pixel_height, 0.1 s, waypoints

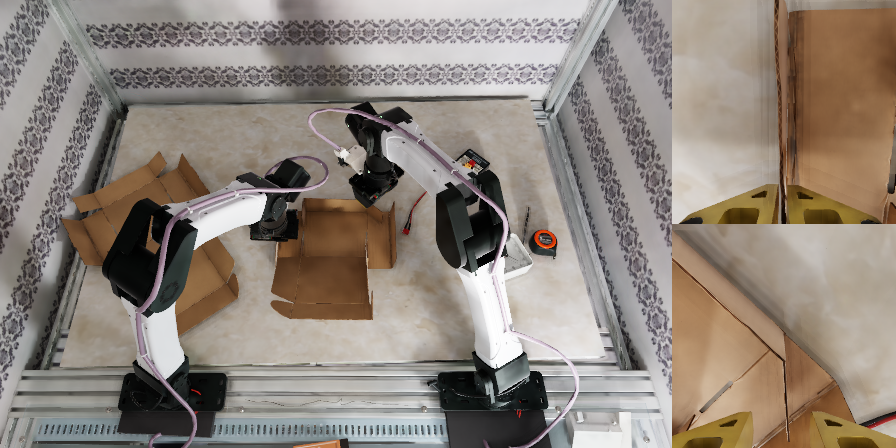R 67 884 579, -5 100 6, 73 0 68, 22. L -147 922 511, -6 97 25, 100 7 -2, 1. Camera 966, -1 87 50, 100 2 0

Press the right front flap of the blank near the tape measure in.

R376202076494496499499 L277233044501499499499
